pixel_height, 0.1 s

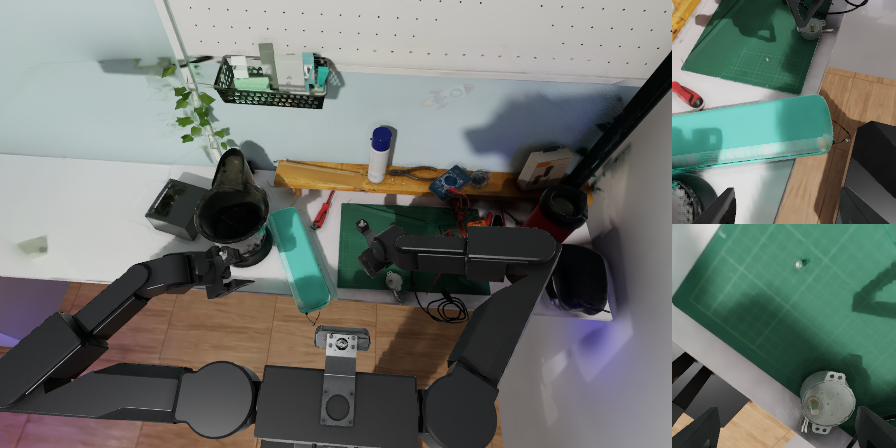R 120 1037 478, -9 99 10, 80 1 60, 68. L -201 869 381, 71 63 30, 27 15 -95, 51. Camera 1149, 0 86 50, 100 0 0

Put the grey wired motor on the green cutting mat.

R385263119501498498502 L247271279500500500501
